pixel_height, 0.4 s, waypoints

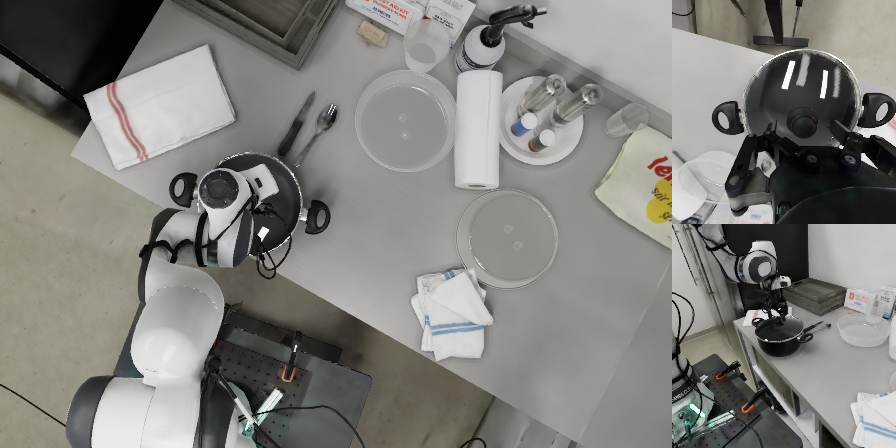R -192 1389 151, 1 100 2, -96 0 28, 84. Camera 1544, 1 100 8, 100 -1 0

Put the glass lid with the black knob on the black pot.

R240199249502499501500
